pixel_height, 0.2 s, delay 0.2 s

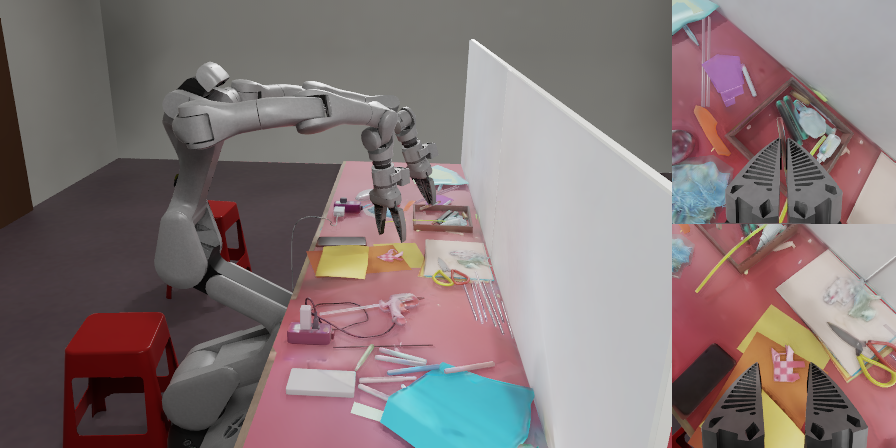R 179 729 1904, 16 98 12, 66 -1 -75, 85. L 355 733 2261, 37 93 10, 57 -14 -81, 9. Camera 810, 0 34 94, 100 0 0

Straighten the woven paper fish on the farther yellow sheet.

R393248040500496502507 L432197091500500500491
